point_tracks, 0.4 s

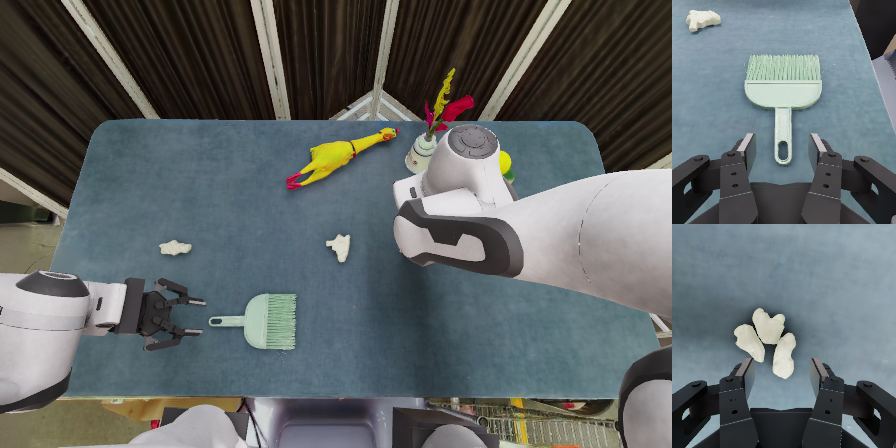R 195 5 815, 1 38 93, -17 -91 37, 48. L -289 192 743, 71 25 66, 1 93 -37, 46. Camera 835, 1 -38 -93
0: (436.0, 203.6, 0.703)
1: (426.8, 240.5, 0.802)
2: (418.9, 212.7, 0.827)
10: (132.0, 311.9, 0.664)
11: (193.1, 334.1, 0.731)
12: (197.3, 301.2, 0.755)

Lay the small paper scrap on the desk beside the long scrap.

0: (447.3, 204.1, 0.716)
1: (436.3, 240.3, 0.815)
2: (427.2, 213.2, 0.840)
10: (132.1, 311.8, 0.664)
11: (193.1, 334.1, 0.731)
12: (197.3, 301.2, 0.755)
